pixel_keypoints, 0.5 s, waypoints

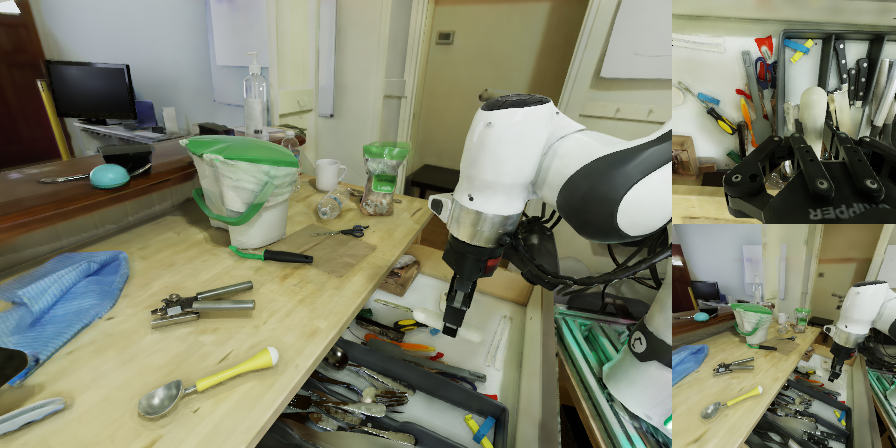R 188 160 546, -5 88 47, -46 39 -80, 29. Camera 413, 4 -90 -44

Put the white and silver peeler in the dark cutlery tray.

R622668599607737566605749610
